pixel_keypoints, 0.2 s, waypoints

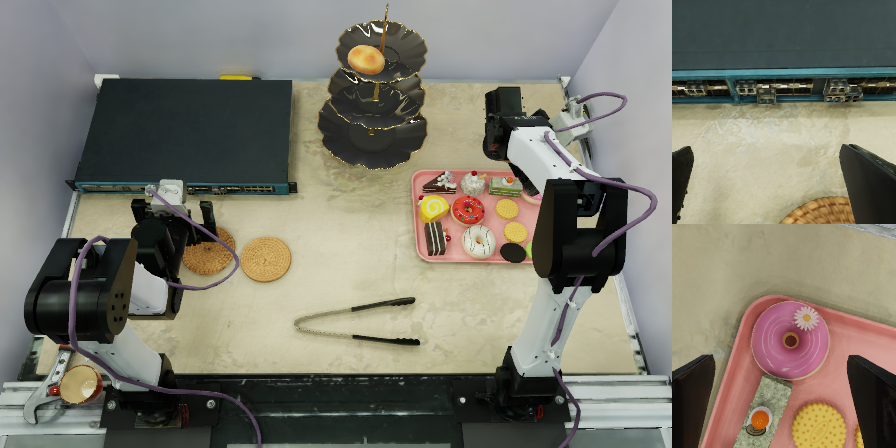R 410 -111 1034, 79 6 62, 28 85 -44, 81. L -302 -30 1032, 0 -75 66, 100 3 4, 88. Camera 954, 1 -47 -88

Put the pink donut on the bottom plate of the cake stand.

R667413507691395507715457501 L338548500377479500324476500
